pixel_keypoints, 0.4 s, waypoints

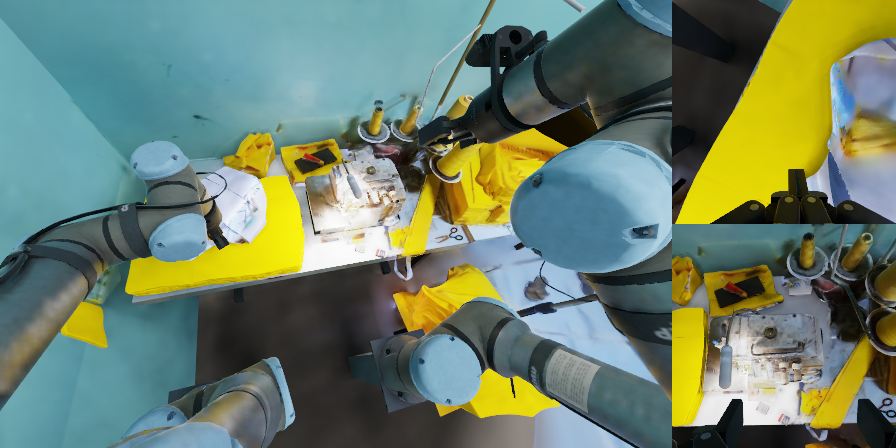R 203 -152 471, -19 3 98, 97 -12 19, 87. L -315 48 661, -10 50 86, -65 -69 32, 0. Camera 740, 10 -49 -86

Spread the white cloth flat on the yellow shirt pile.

R652343502580386503625382501 L367486467382517473386525472
